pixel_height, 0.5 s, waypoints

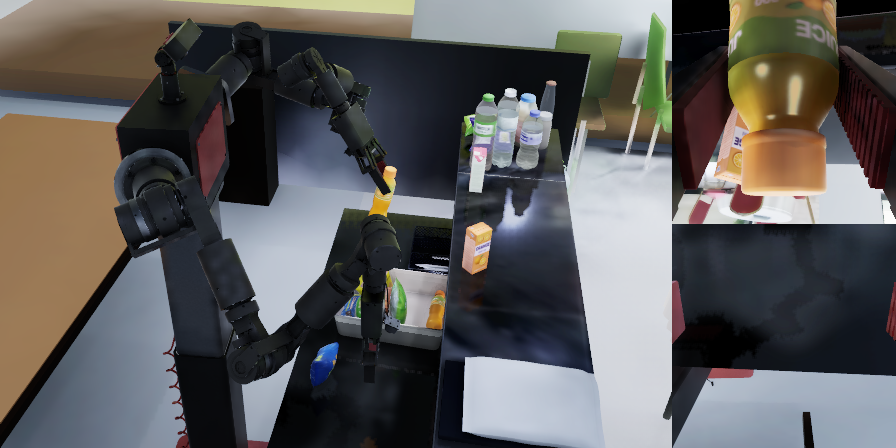R 76 1134 1120, 1 100 1, -14 1 -99, 86. L 130 957 1576, 51 81 -28, 36 9 93, 42. Camera 1513, 0 56 83, 100 0 0

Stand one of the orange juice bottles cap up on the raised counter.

R372366379500500500500 L438195549498502489490
